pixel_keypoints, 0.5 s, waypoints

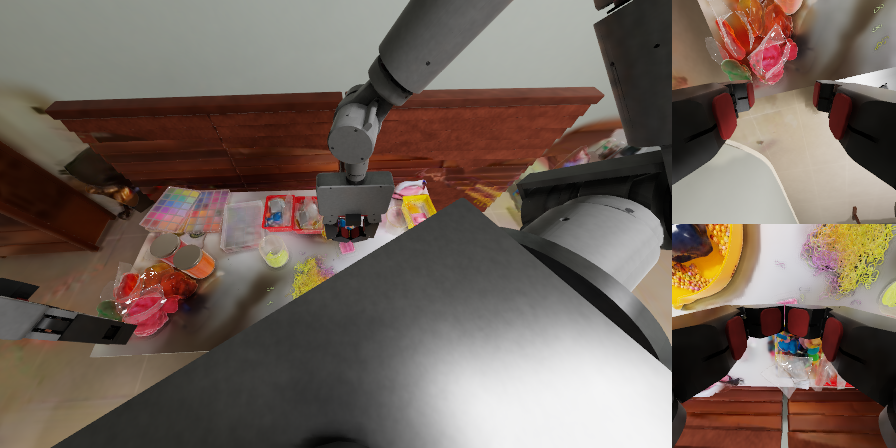R 46 50 726, 1 53 85, -100 2 0, 1. L -511 220 462, -1 54 84, 97 20 -11, 106. Base. Head -32 58. Camera 726, 0 -52 -85

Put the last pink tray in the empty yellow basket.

R515509572515534563511534563 B500500500 E500500
